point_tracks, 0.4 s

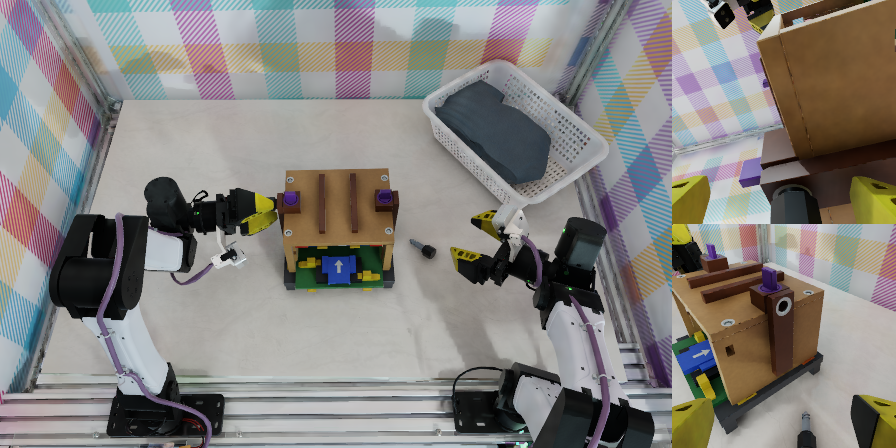R 227 23 881, -78 -39 48, 60 -70 39, 68. L -122 -24 932, 100 -9 4, -2 24 97, 71. Camera 967, -1 -50 -87
0: (533.9, 267.0, 0.823)
1: (454.0, 255.5, 0.864)
2: (479.1, 219.3, 0.899)
10: (203.8, 216.7, 0.927)
11: (272.2, 217.2, 0.976)
12: (266.6, 204.1, 0.888)

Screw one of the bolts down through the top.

0: (533.8, 267.0, 0.823)
1: (453.8, 255.8, 0.864)
2: (479.2, 219.2, 0.899)
10: (201.6, 216.1, 0.930)
11: (269.7, 216.4, 0.980)
12: (263.4, 194.0, 0.897)
